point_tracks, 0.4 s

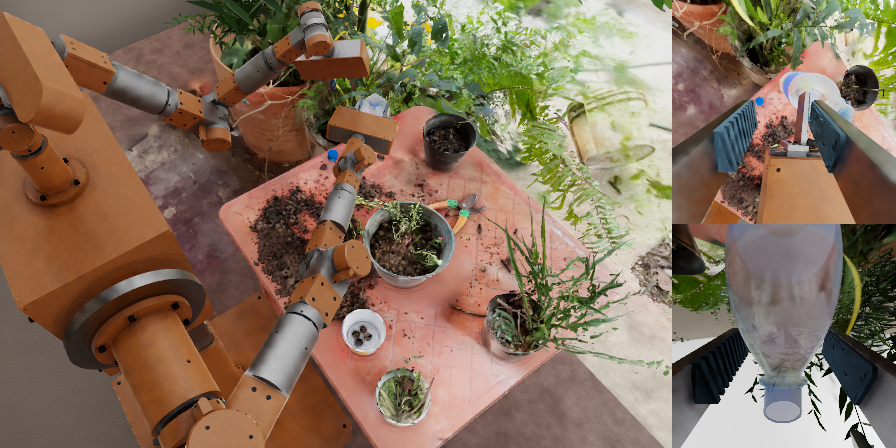R 98 -305 1303, 29 -66 69, -95 -28 13, 61. L 18 -343 1246, 24 22 95, 97 2 -25, 43. Camera 1189, 0 -53 -85
0: (362.2, 130.9, 1.220)
1: (389.1, 110.1, 1.298)
2: (359.0, 102.1, 1.308)
10: (331.6, 59.4, 1.133)
11: (355.9, 84.6, 1.239)
12: (331.1, 85.9, 1.254)

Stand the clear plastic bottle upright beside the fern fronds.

0: (362.2, 131.0, 1.220)
1: (387.5, 109.8, 1.299)
2: (360.6, 102.6, 1.308)
10: (351.1, 70.9, 1.124)
11: (371.5, 97.4, 1.231)
12: (350.8, 86.4, 1.247)
